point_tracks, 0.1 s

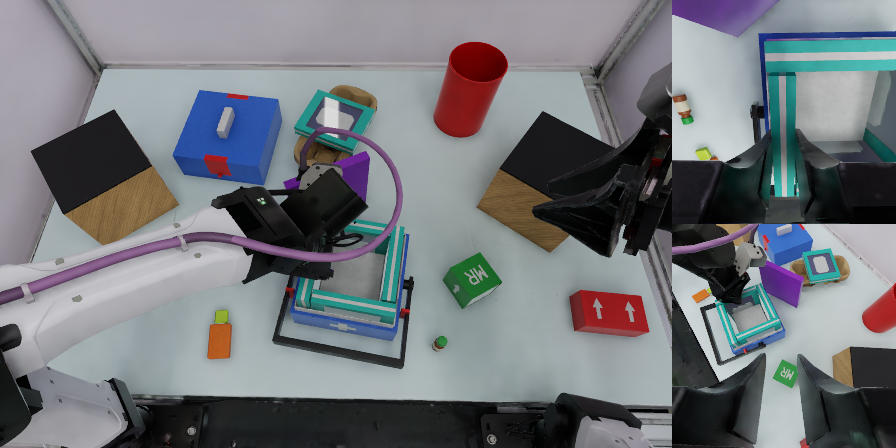R 222 -28 427, -74 -31 59, 58 -73 36, 34. L -37 58 650, 11 1 99, 98 16 -11, 20. Camera 707, -1 -45 -89
0: (702.4, 234.4, 0.356)
1: (543.1, 215.6, 0.418)
2: (564.1, 178.4, 0.437)
10: (296.3, 269.1, 0.530)
11: (324.9, 263.4, 0.647)
12: (299.8, 259.1, 0.652)

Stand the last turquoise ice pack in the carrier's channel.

0: (704.0, 235.7, 0.354)
1: (543.7, 216.6, 0.416)
2: (564.9, 179.0, 0.435)
10: (295.9, 270.0, 0.531)
11: (317.8, 264.0, 0.649)
12: (305.3, 261.8, 0.651)
